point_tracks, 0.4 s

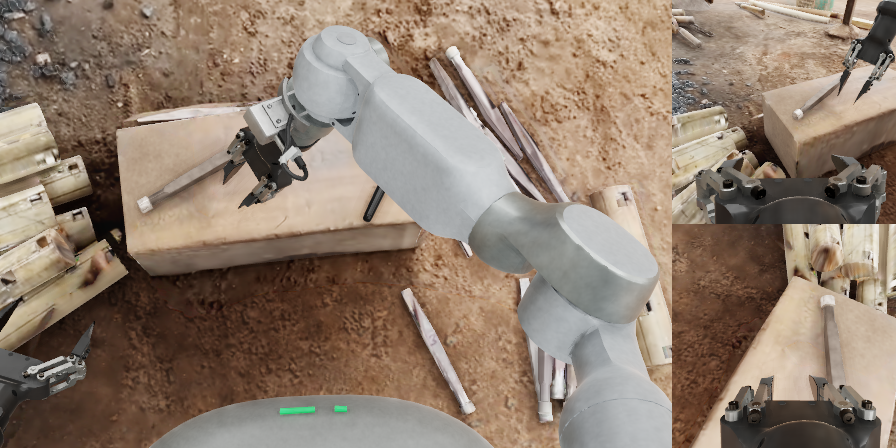R -138 -43 1145, -47 41 78, -53 -84 11, 39. L -343 110 1019, 23 -60 77, 96 27 -8, 97. Camera 1258, 0 -28 -96
0: (271.1, 150.6, 1.051)
1: (246.0, 210.3, 1.141)
2: (223.8, 174.6, 1.148)
10: (2.5, 388.1, 0.927)
11: (99.8, 327.2, 1.015)
12: (10.4, 301.0, 1.024)

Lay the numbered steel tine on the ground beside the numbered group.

0: (258.5, 131.1, 1.019)
1: (229.1, 182.7, 1.116)
2: (208.9, 147.3, 1.116)
